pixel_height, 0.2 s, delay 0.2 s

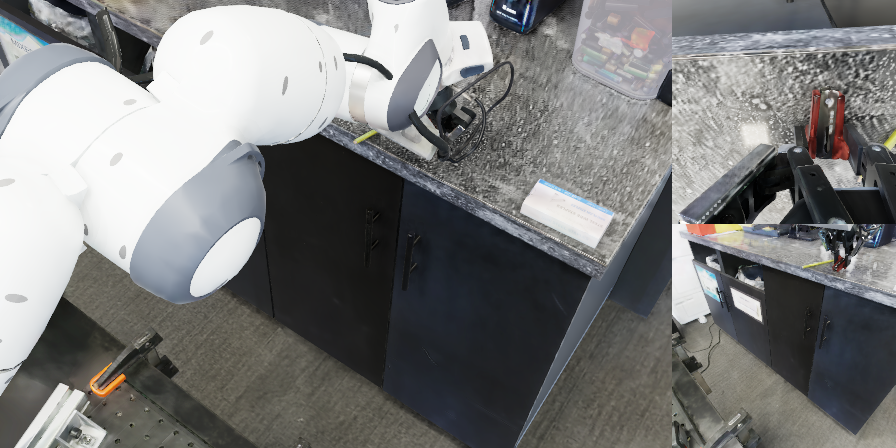R 147 797 813, 22 93 28, -78 0 62, 30. Camera 822, 0 78 62, 100 0 0

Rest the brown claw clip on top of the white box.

R439105073500500500471
